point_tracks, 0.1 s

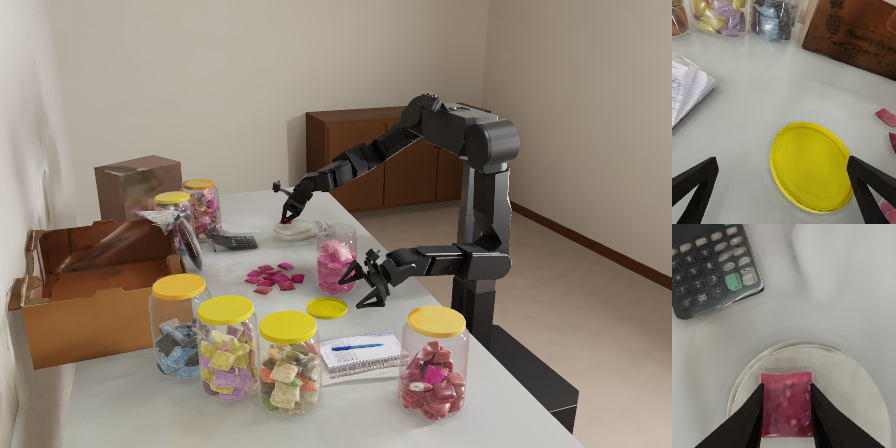R -186 -16 2215, -54 77 33, 11 -33 94, 33. L 41 187 1649, -86 47 -20, -46 -54 70, 99. Camera 809, 0 -94 -34
0: (302.3, 193.6, 2.175)
1: (283.6, 221.9, 2.190)
2: (286.4, 217.1, 2.240)
10: (388.2, 271.4, 1.674)
11: (340.8, 279.7, 1.691)
12: (361.9, 307.0, 1.607)

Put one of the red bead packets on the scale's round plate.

0: (302.5, 194.4, 2.176)
1: (284.2, 222.2, 2.196)
2: (286.5, 218.4, 2.237)
